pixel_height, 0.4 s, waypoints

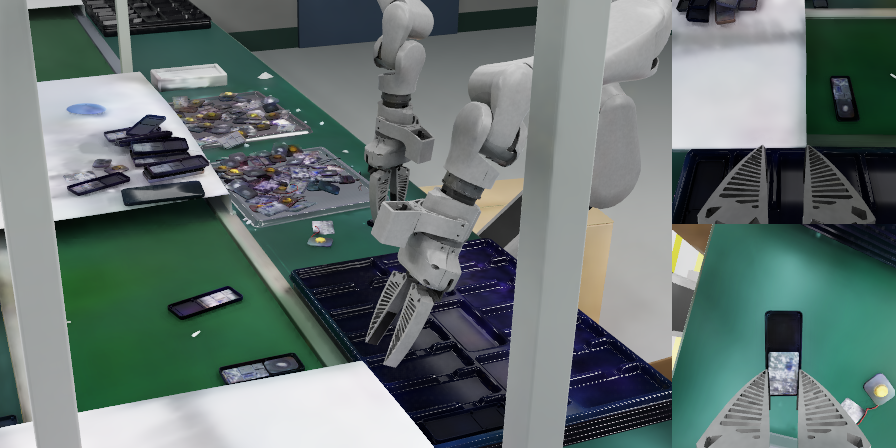R 103 811 1883, -6 100 3, -75 -2 -66, 39. L 69 738 1242, -41 90 -15, -36 0 93, 55. Camera 837, 0 40 91, 100 0 0

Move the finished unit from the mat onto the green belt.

R387215026500500500489 L419355101500499497499
